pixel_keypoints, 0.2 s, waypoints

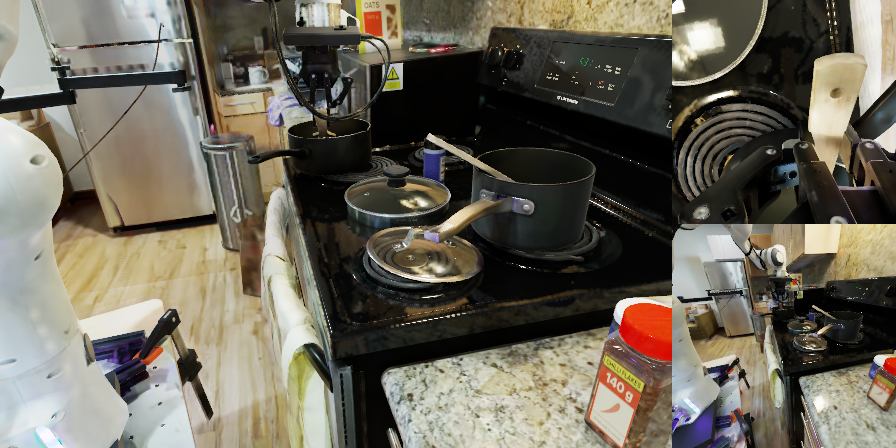R -30 -217 916, 2 93 37, -100 2 1, 24. Camera 416, -7 -90 -44

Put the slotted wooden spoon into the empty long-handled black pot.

R485264522494353514484353515
